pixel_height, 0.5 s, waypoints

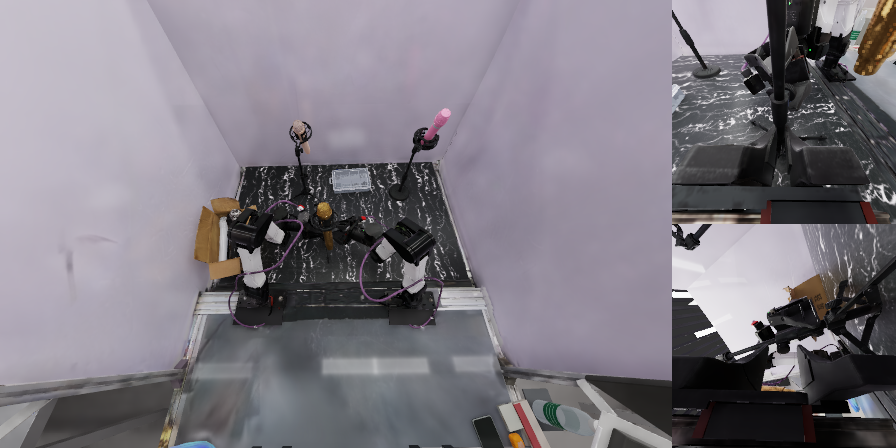R -37 832 461, -88 4 48, -19 89 -42, 48. L -68 881 467, 99 0 -14, -14 -1 -99, 13. Camera 977, -2 87 50, 100 2 0

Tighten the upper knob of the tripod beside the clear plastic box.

R331228148501502502503 L324235079488499504487
